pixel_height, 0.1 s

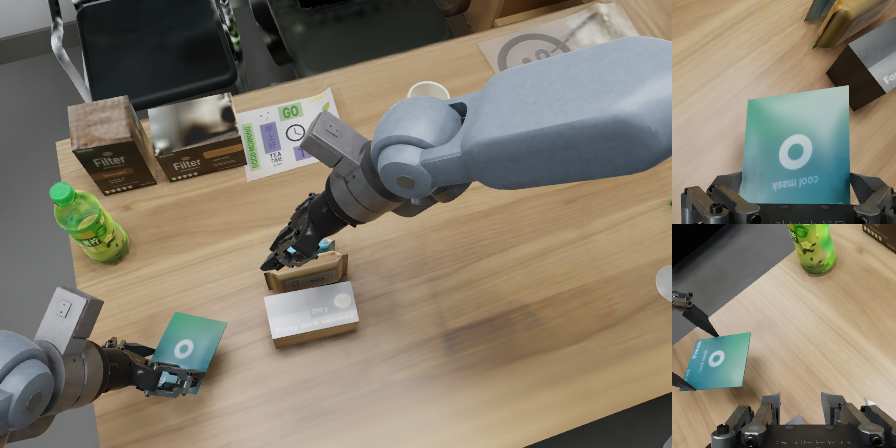R -88 725 299, -58 81 -8, 28 29 92, 33. L -220 812 176, 33 91 25, 89 -21 -41, 88. Camera 899, 0 90 43, 100 0 0

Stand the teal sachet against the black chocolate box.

R265262181492514508499 L180351102503489489488
